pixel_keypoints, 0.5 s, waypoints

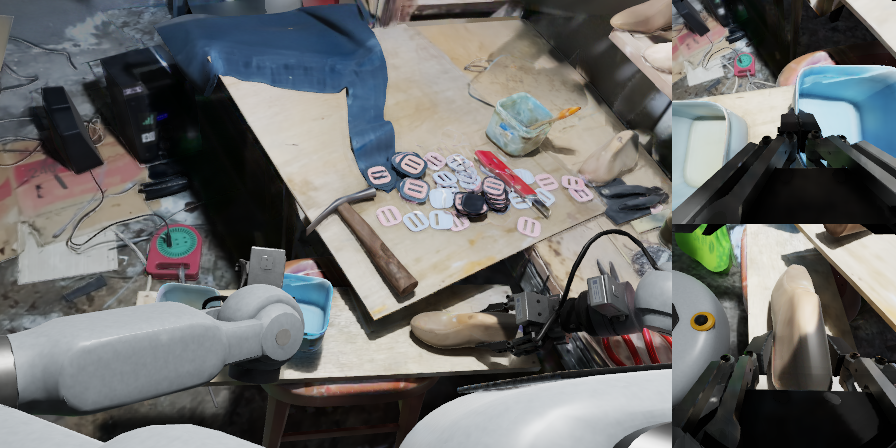R 244 180 959, -76 25 60, 7 -89 46, 53. L -111 126 923, -8 3 100, 99 11 8, 3. Camera 838, 9 -58 -81

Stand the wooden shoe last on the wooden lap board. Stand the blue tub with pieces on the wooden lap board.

R710649511641678520641652501 L429640509437628508426626508
